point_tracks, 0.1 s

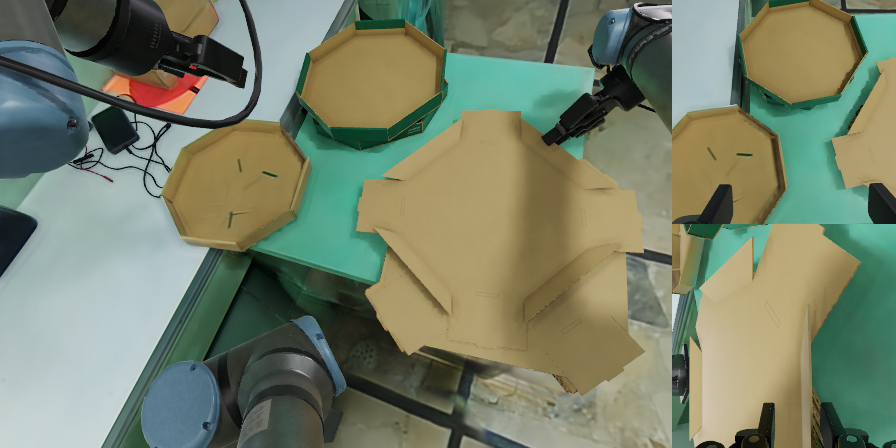R 411 -160 782, -66 56 49, 62 4 79, 33. L -152 -184 507, 34 -3 94, 91 25 -33, 87. Camera 751, -18 -44 -88
0: (615.0, 94.5, 0.723)
1: (549.2, 137.0, 0.761)
2: (555.0, 142.6, 0.803)
10: (134.9, 35.6, 0.394)
11: (249.8, 80.8, 0.489)
12: (178.8, 69.5, 0.525)

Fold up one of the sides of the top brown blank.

0: (614.0, 94.9, 0.722)
1: (548.2, 137.4, 0.760)
2: (554.0, 143.0, 0.803)
